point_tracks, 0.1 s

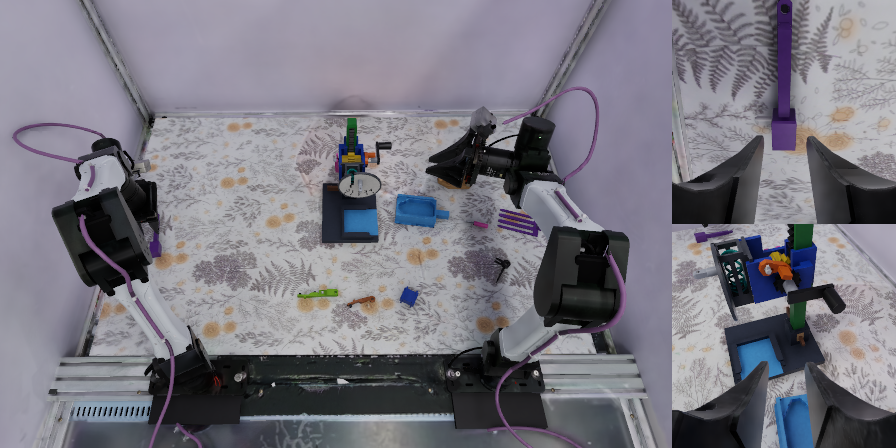R 207 -128 916, -95 -22 23, 31 -82 48, 29. L -447 10 1038, -4 35 93, 98 -16 11, 33. Camera 958, 0 -51 -86
0: (492.9, 174.2, 0.889)
1: (431.8, 172.1, 0.904)
2: (436.4, 154.5, 0.928)
10: (128.1, 208.6, 0.926)
11: (159.9, 226.2, 1.041)
12: (137.0, 229.9, 1.035)

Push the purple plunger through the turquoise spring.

0: (492.8, 174.1, 0.889)
1: (431.7, 172.1, 0.904)
2: (436.4, 154.3, 0.928)
10: (128.5, 209.3, 0.928)
11: (160.3, 226.7, 1.042)
12: (137.9, 230.3, 1.037)
